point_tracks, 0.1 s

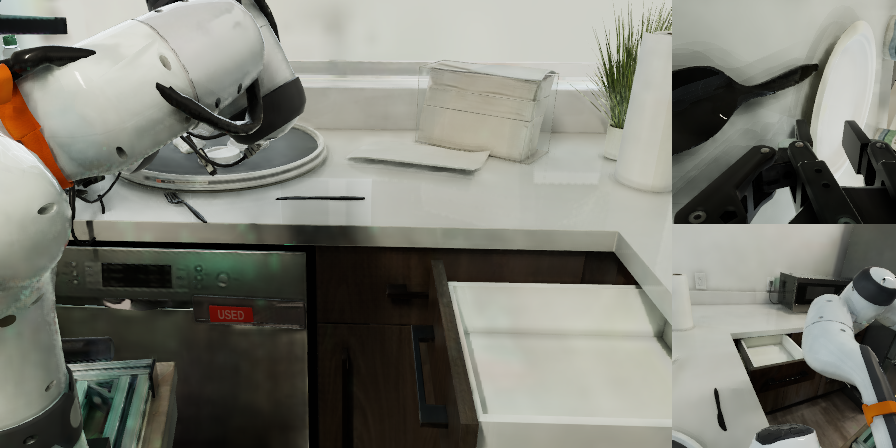R -536 -104 1239, -70 40 59, -54 -84 -8, 27. Camera 667, 0 -91 -40
0: (88.8, 140.8, 1.168)
1: (66.5, 180.5, 1.241)
2: (52.4, 159.8, 1.237)

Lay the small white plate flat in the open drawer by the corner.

0: (87.5, 145.6, 1.172)
1: (64.6, 185.1, 1.244)
2: (50.8, 164.1, 1.241)
